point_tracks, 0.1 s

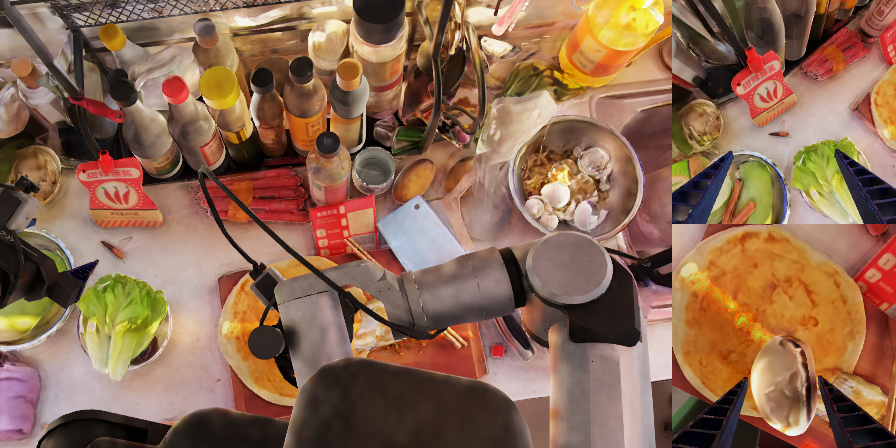R -26 160 1006, -7 13 99, 71 -69 14, 72. L -365 25 914, 31 -28 91, 84 52 -13, 103. Camera 1096, 0 -22 -98
0: (322.5, 335.5, 0.888)
1: (295.6, 355.2, 1.000)
2: (340.4, 310.9, 1.013)
10: (-7.0, 273.8, 0.805)
11: (98.9, 267.4, 0.906)
12: (25.3, 218.5, 0.921)

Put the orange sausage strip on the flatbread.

0: (322.4, 336.1, 0.880)
1: (295.2, 355.9, 0.992)
2: (340.6, 311.1, 1.005)
